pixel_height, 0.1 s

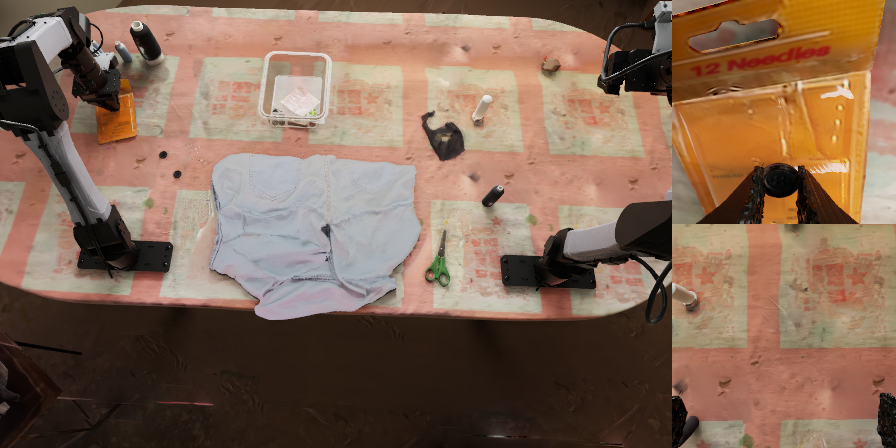R 528 656 521, 3 88 47, 100 -1 -5, 94. L -550 938 668, 1 100 -3, 99 0 11, 18. Camera 962, 0 94 35, 100 0 0

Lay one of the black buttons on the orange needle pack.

R629082306 L113105022501501500497
